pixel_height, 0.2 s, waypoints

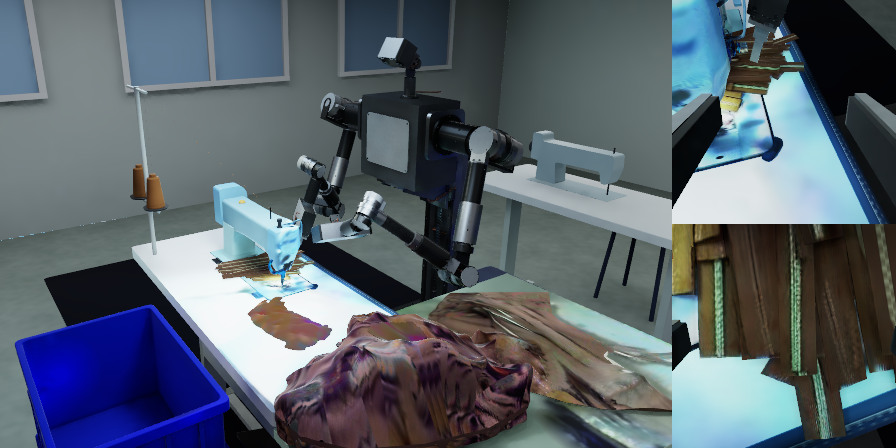R -150 794 1931, -32 94 -6, -18 0 98, 82. L -20 652 1677, -30 46 84, 94 0 33, 49. Camera 869, 0 34 94, 100 0 0

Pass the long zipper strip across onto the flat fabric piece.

R296260028499498504500 L329237217500501499499
